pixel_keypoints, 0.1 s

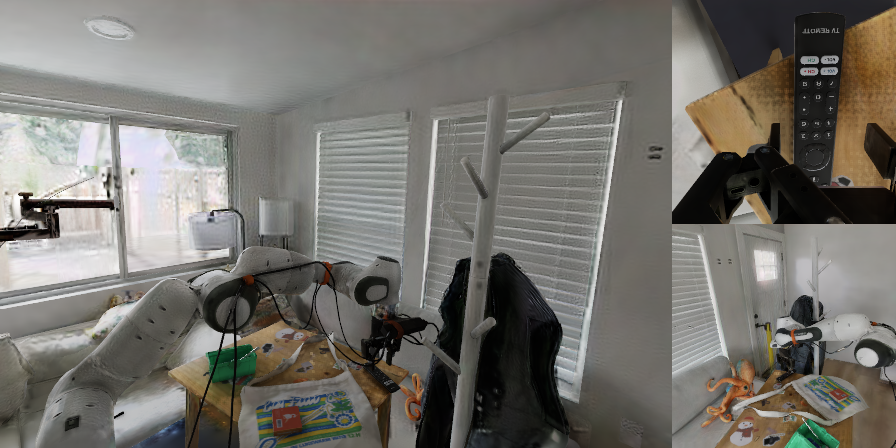R 140 445 1048, -4 99 15, -88 4 -48, 65. Camera 629, 4 -99 -14

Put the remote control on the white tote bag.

R546660501556707502532718498
